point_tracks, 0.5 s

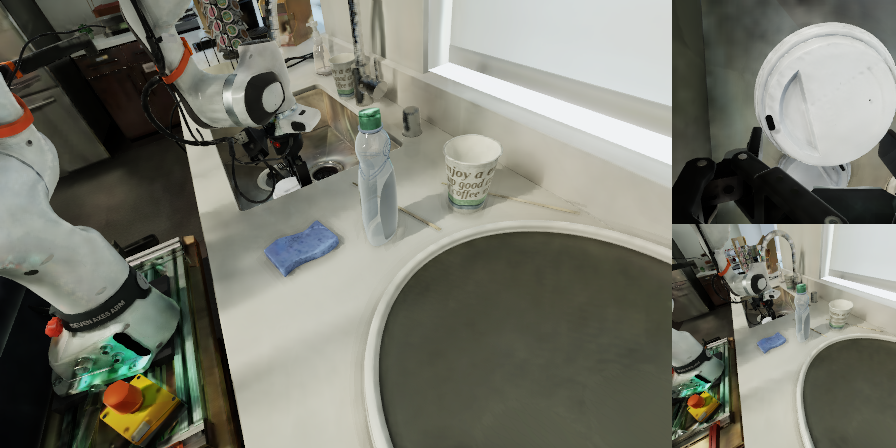R -89 -96 849, 18 72 67, -42 -55 72, 84. Camera 415, -18 -72 -67
0: (288.8, 145.9, 0.769)
1: (308.9, 196.8, 0.812)
2: (294.8, 177.8, 0.886)

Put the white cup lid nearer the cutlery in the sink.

0: (296.7, 165.7, 0.824)
1: (312.9, 210.2, 0.876)
2: (302.7, 194.9, 0.933)
